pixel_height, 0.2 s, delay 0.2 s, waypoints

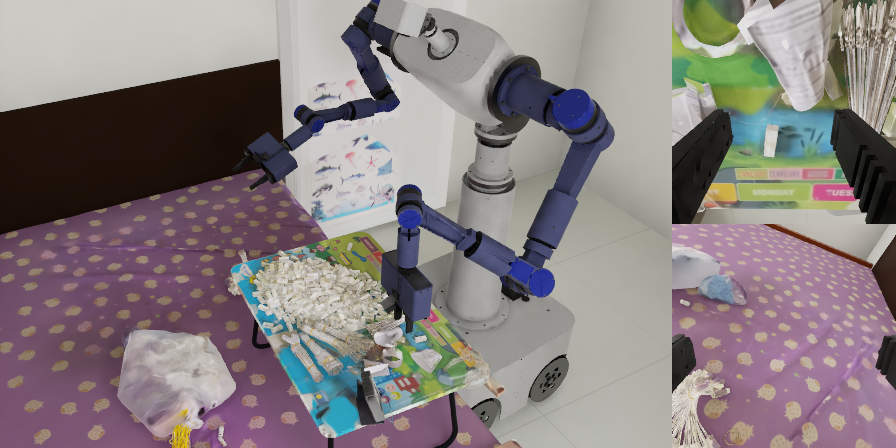R -279 1124 1899, -77 37 -53, -63 -28 72, 82. L 153 1103 1224, 1 100 -1, -43 1 90, 43. Camera 1452, 0 56 83, 100 0 0

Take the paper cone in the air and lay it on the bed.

R245177329500500500500 L399321350500489501503
